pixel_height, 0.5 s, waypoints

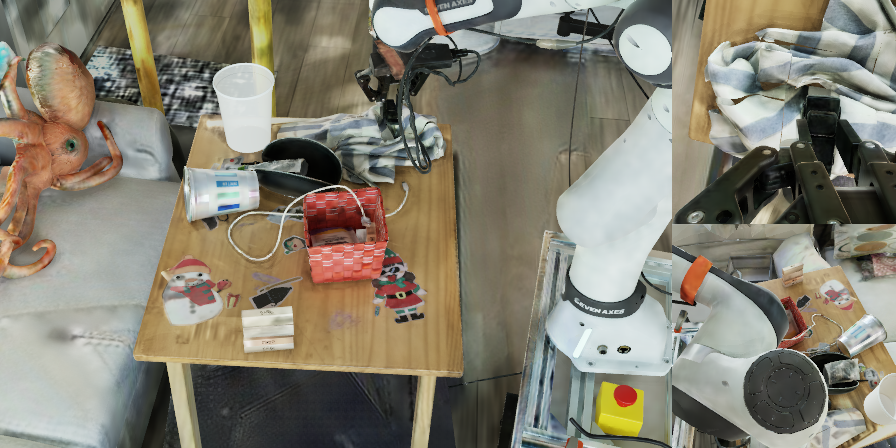R 102 969 1294, 1 100 1, -98 1 -21, 25. Camera 1066, 0 70 72, 100 0 0

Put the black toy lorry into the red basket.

R371120161489507500475
